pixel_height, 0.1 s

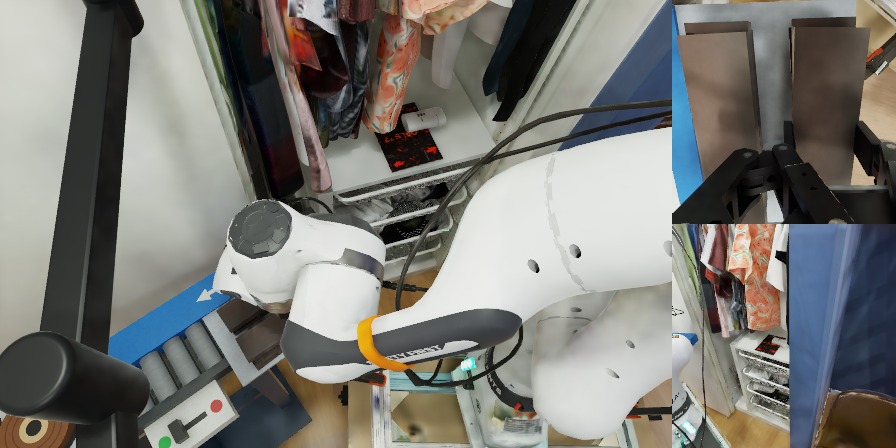R -74 762 211, 1 100 0, 56 -1 -83, 45. Camera 968, 0 89 45, 100 0 0

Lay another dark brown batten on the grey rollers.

R293312234500500501460
